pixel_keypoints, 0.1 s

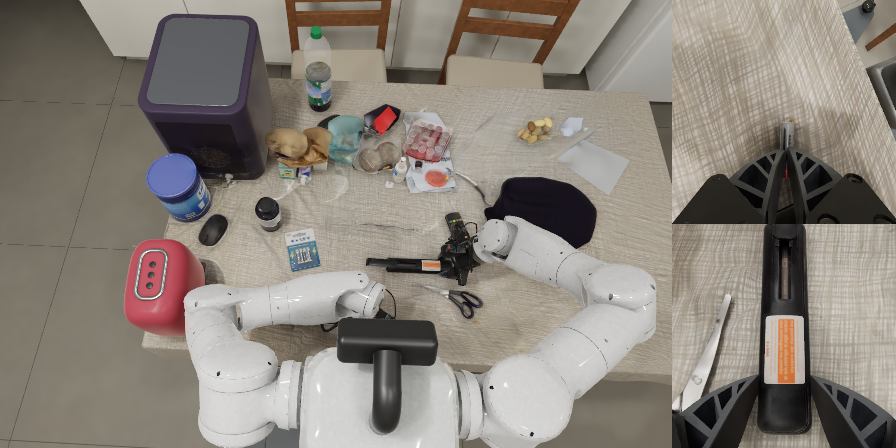R 305 120 1272, -42 34 84, 5 -92 39, 41. L 90 270 1211, 16 45 88, -45 83 -35, 9. Camera 1234, 0 -39 -92

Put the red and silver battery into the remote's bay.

R635545500607574502606552498 L529630499532654501535643498
